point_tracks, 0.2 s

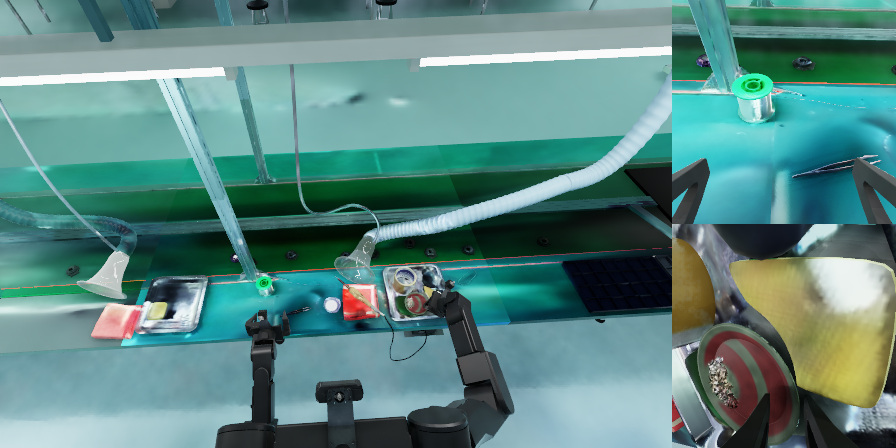R 363 329 1283, -40 31 86, 80 58 16, 22. L -238 330 1172, -5 -48 88, 100 -8 2, 99. Camera 1228, -2 -63 -77
0: (448.7, 304.1, 1.179)
1: (423.5, 304.1, 1.280)
2: (431.6, 309.9, 1.286)
10: (265.8, 341.7, 1.067)
11: (286.8, 313.9, 1.174)
12: (253.8, 316.6, 1.171)

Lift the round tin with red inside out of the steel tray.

0: (449.3, 304.8, 1.182)
1: (424.7, 305.4, 1.282)
2: (431.6, 310.4, 1.288)
10: (265.1, 341.6, 1.067)
11: (286.1, 313.7, 1.173)
12: (253.2, 316.4, 1.170)
